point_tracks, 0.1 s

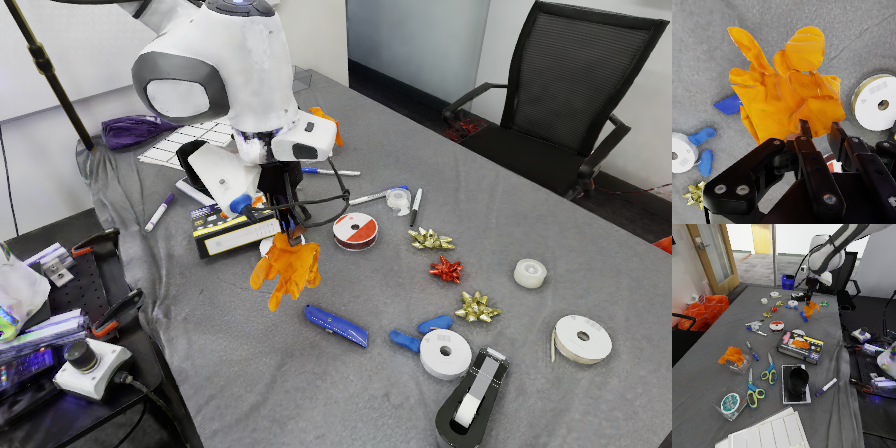R -75 16 644, 8 72 69, -53 -56 64, 23. Camera 624, -6 -74 -68
0: (277.7, 175.3, 0.561)
1: (296.7, 241.4, 0.630)
2: (284.9, 226.5, 0.657)

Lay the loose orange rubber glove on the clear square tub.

0: (270.5, 172.5, 0.552)
1: (285.8, 236.9, 0.627)
2: (280.5, 229.8, 0.640)
